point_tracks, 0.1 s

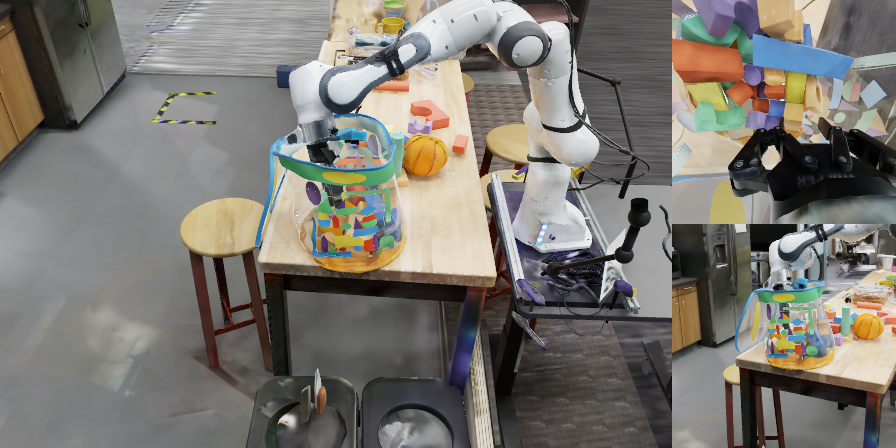R 2 -46 1451, 24 94 23, 22 18 -96, 63. Camera 988, 0 -79 -61
0: (325.0, 157.7, 1.424)
1: (333.1, 202.8, 1.491)
2: (340.6, 207.7, 1.411)

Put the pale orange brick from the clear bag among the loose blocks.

0: (326.4, 157.4, 1.425)
1: (334.0, 202.4, 1.492)
2: (341.7, 207.4, 1.412)
